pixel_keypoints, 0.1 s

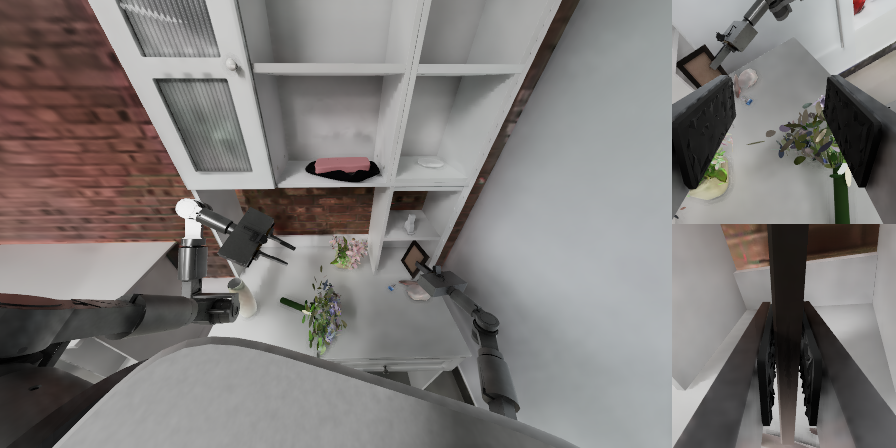R 388 188 874, -31 -39 87, 94 -1 33, 9. L -154 99 599, 87 46 17, -33 81 -49, 47. Base. Head 14 37. Camera 803, 0 -80 -60

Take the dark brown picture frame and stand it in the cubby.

R594576550574554549577554543 L417521500446562496458531504 B500500500
